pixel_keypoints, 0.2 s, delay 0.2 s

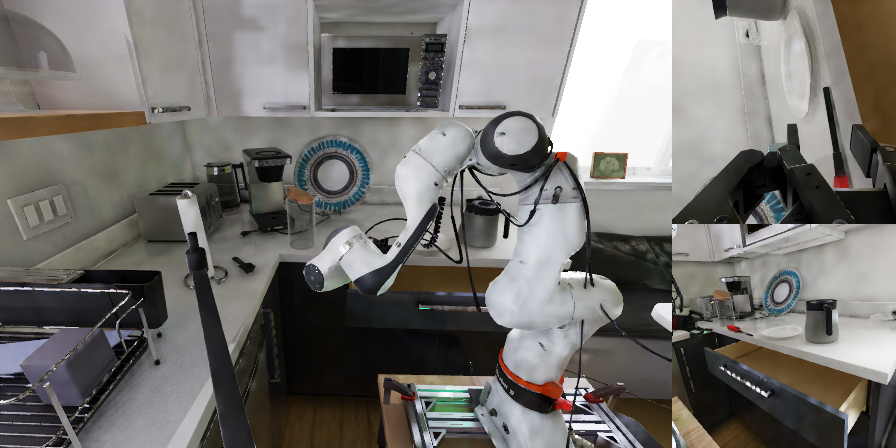R 149 100 987, 59 -8 80, -18 96 22, 44. Camera 559, 0 -92 -38

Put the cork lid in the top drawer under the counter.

R510538510529513514524544517
